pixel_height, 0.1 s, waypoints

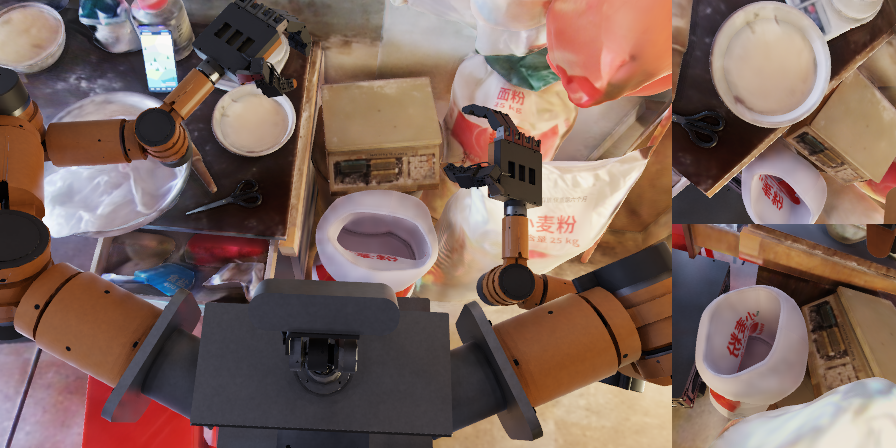R 285 1058 564, -69 67 28, -54 -21 -81, 120, tips -94 -56 162, -155 -182 141, -132 -206 138, -37 -90 43, -18 -109 36. L -83 935 698, 42 91 -2, 8 -1 100, 69, tips -96 70 153, -115 141 154, -91 160 152, -36 90 43, -18 109 35. Camera 1214, 1 94 35, 100 -1 0

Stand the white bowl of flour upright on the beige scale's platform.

R445144159499491501489t500498499i507507504m507507505r500500499l500500500 L285088229497503507492t500501499i504495500m504495500r500500500l500500500
